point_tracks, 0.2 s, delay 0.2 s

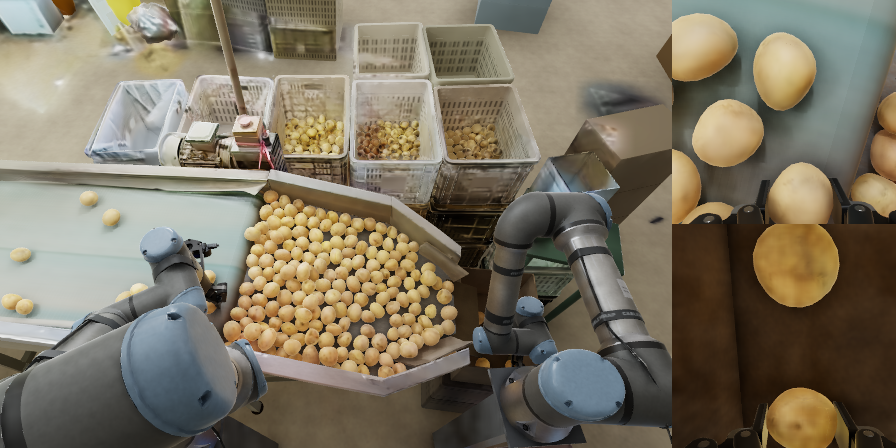R 619 502 1352, 9 81 58, 15 -59 79, 47. L -328 211 996, 3 56 83, 99 -14 5, 44. Camera 950, -3 -56 -83
0: (518.4, 345.4, 1.282)
1: (514.2, 375.3, 1.326)
2: (510.1, 358.4, 1.379)
10: (193.5, 285.8, 0.896)
11: (221.6, 303.8, 0.997)
12: (196.7, 307.5, 0.994)

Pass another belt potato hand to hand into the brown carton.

0: (527.3, 334.7, 1.212)
1: (521.7, 367.9, 1.253)
2: (516.2, 346.5, 1.316)
10: (187.7, 268.0, 0.835)
11: (211.8, 290.3, 0.934)
12: (202.0, 291.8, 0.934)
